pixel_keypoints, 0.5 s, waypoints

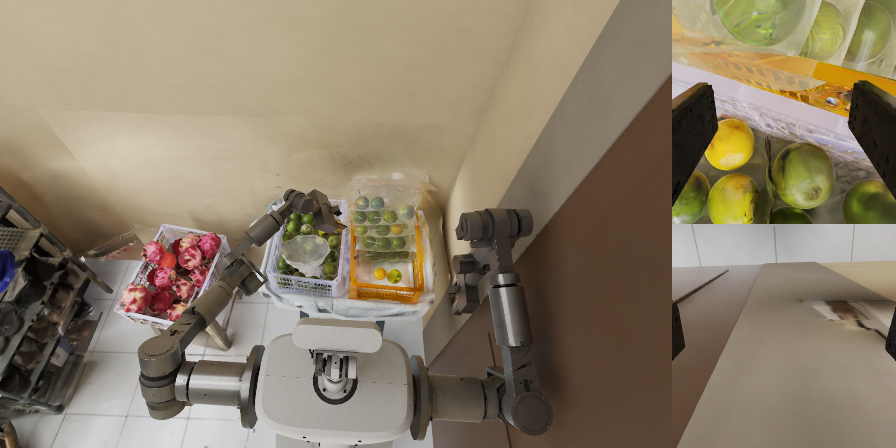R 456 288 1397, 0 54 84, 9 -84 54, 94. L 20 -15 1551, 57 26 78, 29 83 -48, 60. Camera 1447, 1 -57 -82

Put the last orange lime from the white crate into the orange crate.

R629595500621635500619593500 L478479549498496554493475543
